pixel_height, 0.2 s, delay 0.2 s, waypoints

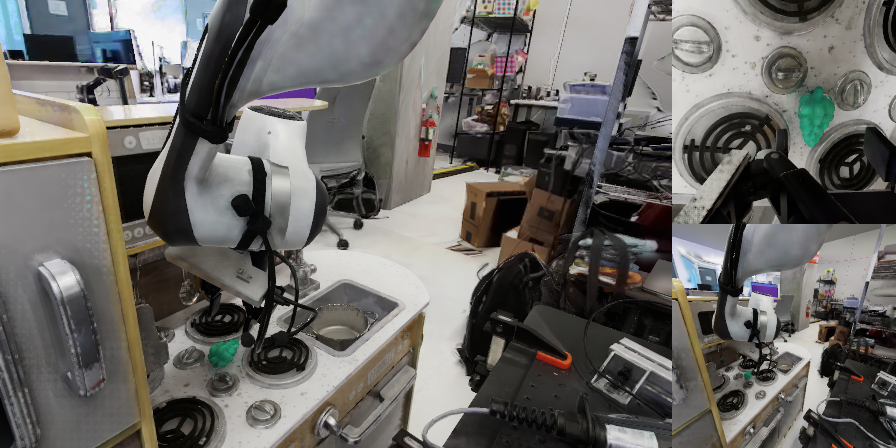R -152 379 543, -25 95 17, -92 -29 28, 60. Camera 492, 2 36 93, 100 -4 0

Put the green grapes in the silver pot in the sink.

R231317108505504501499
